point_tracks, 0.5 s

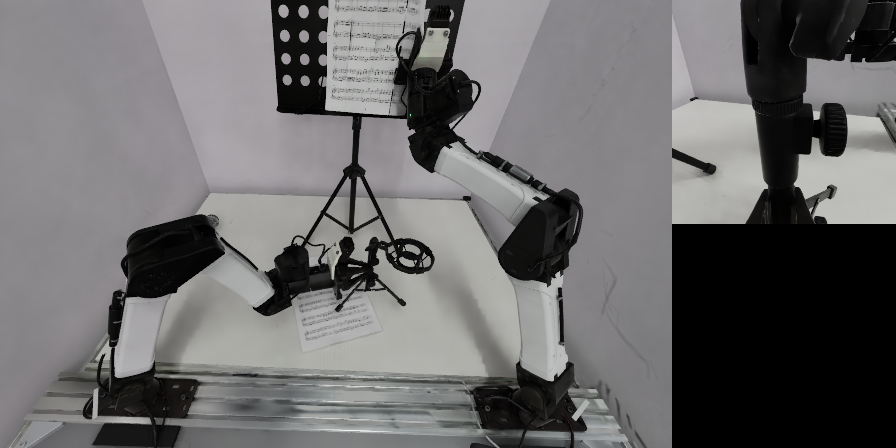R 177 -389 551, 4 -99 13, -100 -4 2, 9. L 76 111 658, 97 -14 19, 24 64 -73, 13. Camera 665, 1 -76 -65
0: (421.5, 89.4, 0.535)
1: (428.5, 35.9, 0.551)
2: (414.6, 35.5, 0.551)
10: (319.1, 277.7, 0.635)
11: (369.2, 274.3, 0.646)
12: (364.8, 264.0, 0.670)

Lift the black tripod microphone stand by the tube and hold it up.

0: (421.3, 89.8, 0.536)
1: (425.7, 36.5, 0.552)
2: (416.0, 36.2, 0.553)
10: (318.7, 277.1, 0.633)
11: (368.1, 271.6, 0.649)
12: (365.5, 265.4, 0.664)
